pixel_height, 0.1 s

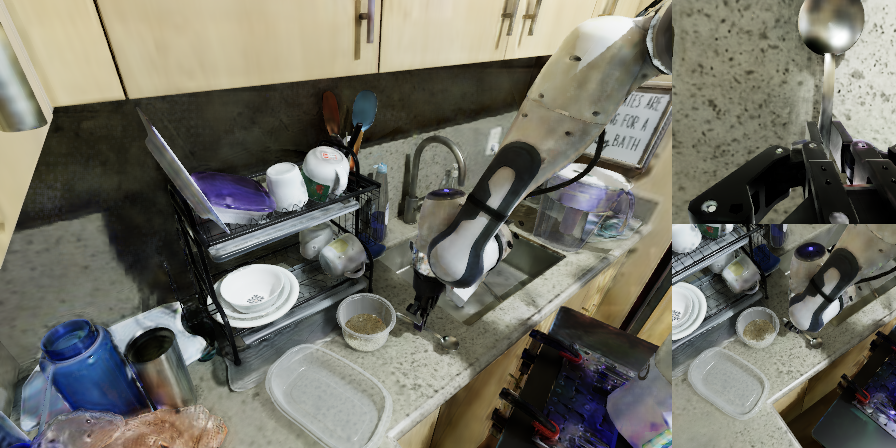R 197 624 553, -5 100 -8, -67 -9 -73, 11. Camera 659, -1 52 85, 100 1 0

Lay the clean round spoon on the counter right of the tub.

R417328028502500501489
